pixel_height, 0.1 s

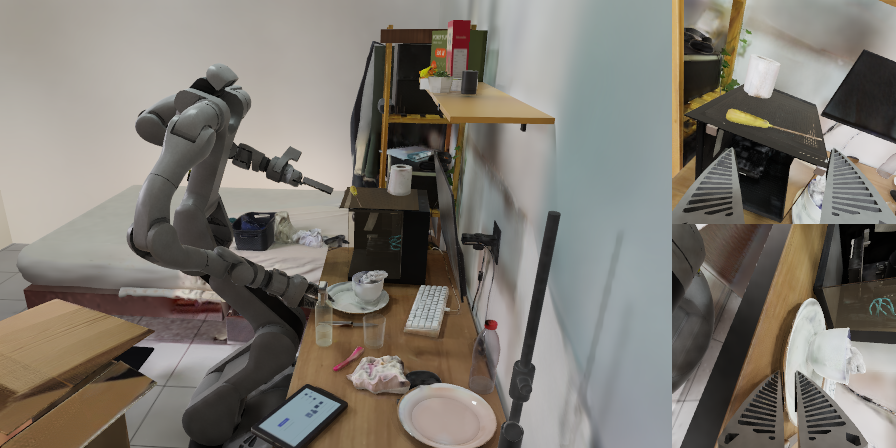R -25 837 1530, 80 51 33, 47 -86 19, 17. L -22 535 1818, 93 37 -9, 4 -33 -94, 119. Camera 862, 0 34 94, 100 0 0

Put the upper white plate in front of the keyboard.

R328302026500500500501
